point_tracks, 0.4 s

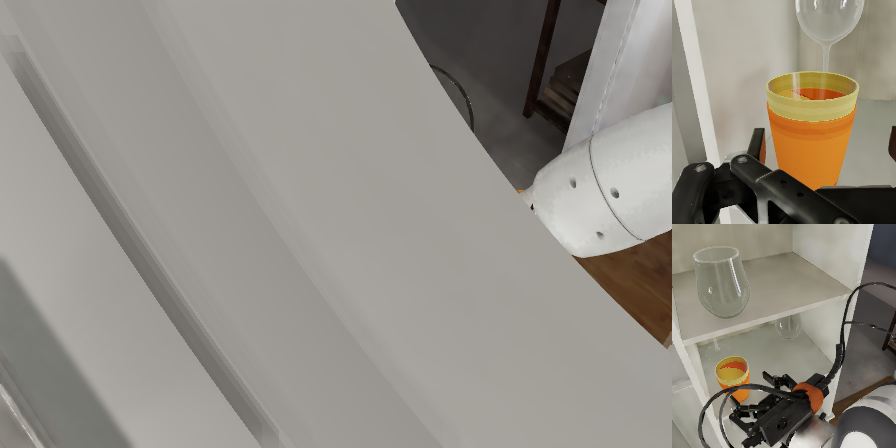R -149 34 1078, -81 -39 43, 58 -62 53, 88. Camera 931, 0 -63 -77
0: (294.4, 288.9, 1.027)
1: (194.1, 276.9, 1.050)
2: (247.9, 224.7, 1.107)

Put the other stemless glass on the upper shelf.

0: (307.4, 267.2, 1.039)
1: (228.7, 224.3, 1.094)
2: (300.3, 194.0, 1.129)
